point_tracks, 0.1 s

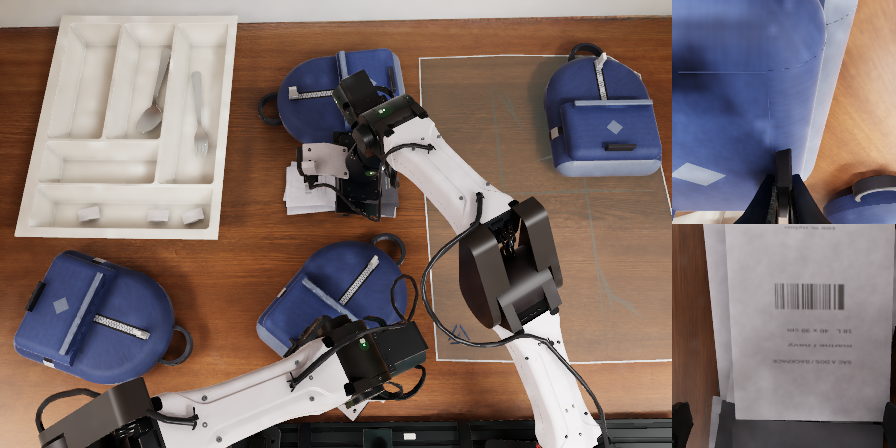R 11 -63 941, -32 31 90, -3 -95 32, 93. L -48 180 795, -32 4 95, -63 74 -24, 6. Camera 896, -2 -32 -95
0: (368.8, 157.4, 0.834)
1: (343.8, 218.4, 0.923)
2: (341.4, 156.6, 0.959)
10: (327.9, 366.2, 0.682)
11: (296.5, 356.5, 0.792)
12: (308.1, 342.2, 0.798)

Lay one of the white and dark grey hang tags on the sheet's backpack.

0: (368.8, 157.6, 0.834)
1: (343.8, 217.9, 0.924)
2: (341.5, 157.4, 0.959)
10: (328.1, 366.3, 0.682)
11: (298.0, 355.0, 0.793)
12: (306.9, 344.0, 0.798)
